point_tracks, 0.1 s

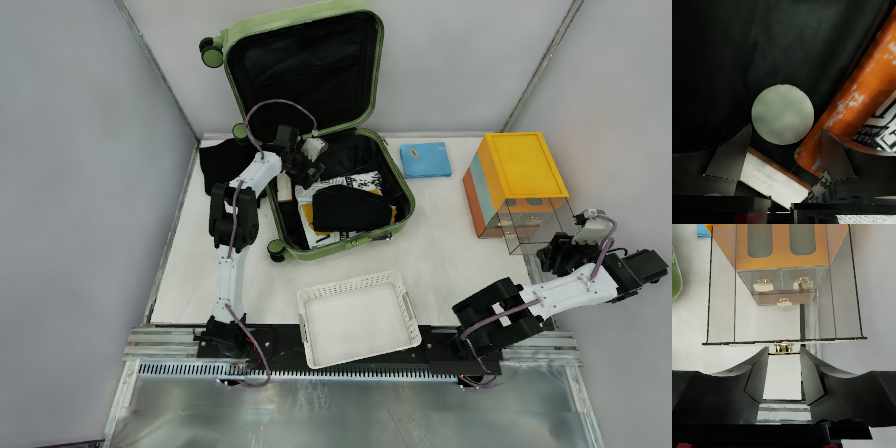R 526 69 821, 1 -46 89, 100 0 -2, 39. L -104 -156 1139, 41 3 91, 67 66 -33, 83. Camera 956, -3 -49 -87
0: (581.0, 282.2, 0.715)
1: (537.8, 252.2, 0.822)
2: (562.1, 252.1, 0.821)
10: (286.0, 172.2, 1.030)
11: (315.3, 187.7, 1.122)
12: (295.8, 169.1, 1.156)

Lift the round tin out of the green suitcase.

0: (581.0, 282.2, 0.715)
1: (545.8, 252.1, 0.821)
2: (554.0, 252.1, 0.821)
10: (289.7, 171.3, 1.041)
11: (318.6, 186.5, 1.133)
12: (299.2, 167.5, 1.166)
